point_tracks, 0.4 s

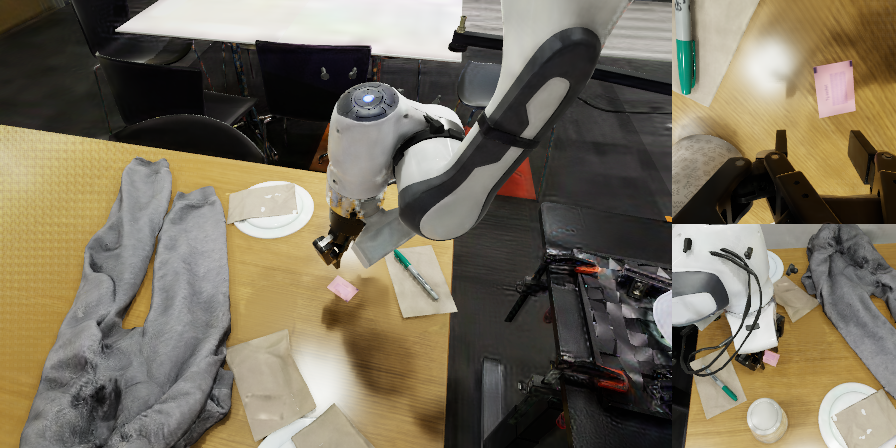R 20 57 735, -4 58 81, -79 48 -38, 50. Camera 646, -1 -69 -73
0: (351.8, 216.0, 0.638)
1: (361.6, 245.6, 0.749)
2: (331.9, 265.0, 0.722)

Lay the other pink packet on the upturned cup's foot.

0: (350.0, 227.2, 0.650)
1: (360.3, 258.0, 0.758)
2: (334.6, 280.6, 0.724)
